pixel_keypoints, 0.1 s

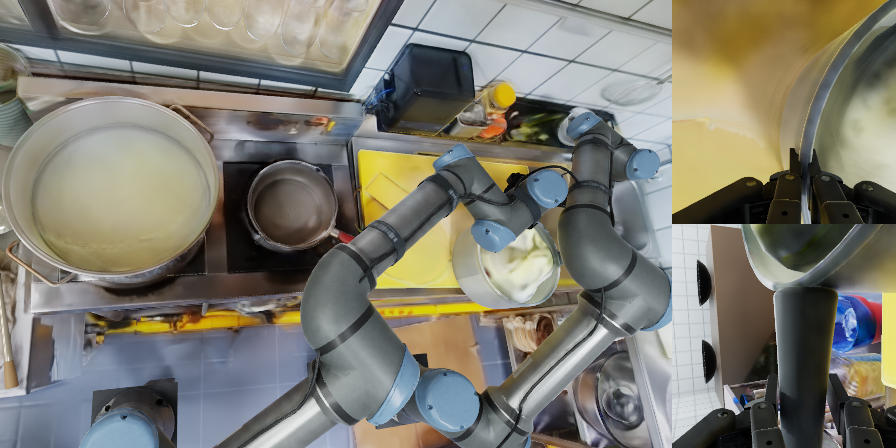R 673 102 1167, -25 97 8, -29 -15 94, 35. L 388 8 1103, -8 25 96, 80 60 -9, 5. Camera 1036, 31 -27 -91

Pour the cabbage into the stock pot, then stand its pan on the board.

R755495485743558503737556474 L670482486651503488645496488
